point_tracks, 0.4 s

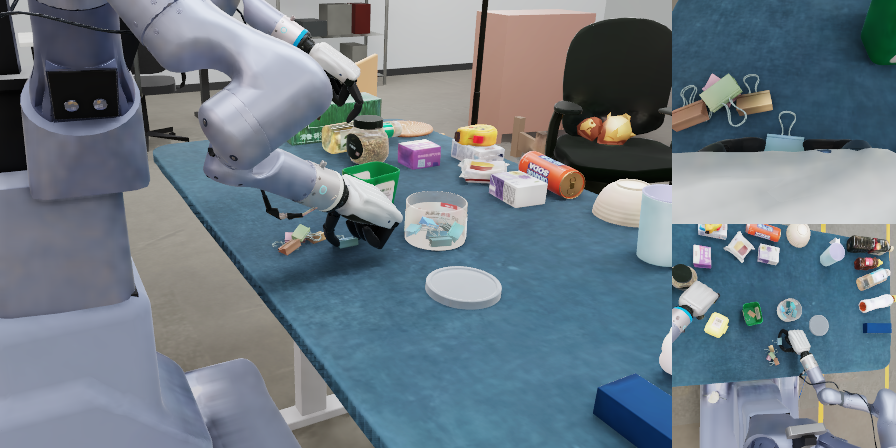R 17 25 1004, -38 44 81, 84 -21 50, 31, tips -19 96 116, -36 122 140, -32 79 89, -45 82 71, -59 81 57. L -6 -210 1259, -10 99 13, 98 12 -16, 52, tips -3 90 126, 14 134 146, 18 81 91, 33 83 75, 50 82 65. Camera 413, 0 -93 -38
0: (379.8, 203.8, 0.906)
1: (333.0, 243.3, 0.991)
2: (360.0, 236.3, 1.017)
3: (-0.019, 0.096, 0.116)
4: (-0.036, 0.122, 0.140)
5: (-0.032, 0.079, 0.089)
6: (-0.045, 0.082, 0.071)
7: (-0.059, 0.081, 0.057)
10: (339.2, 54.2, 1.243)
11: (351.1, 118.5, 1.253)
12: (314.9, 115.0, 1.265)
13: (-0.003, 0.090, 0.126)
14: (0.014, 0.134, 0.146)
15: (0.018, 0.081, 0.091)
16: (0.033, 0.083, 0.075)
17: (0.050, 0.082, 0.065)

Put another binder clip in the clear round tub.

0: (386.7, 167.7, 0.894)
1: (343.1, 214.9, 0.977)
2: (361.3, 209.3, 0.997)
10: (339.2, 54.2, 1.243)
11: (352.2, 118.6, 1.253)
12: (313.7, 114.8, 1.265)
14: (0.014, 0.133, 0.146)
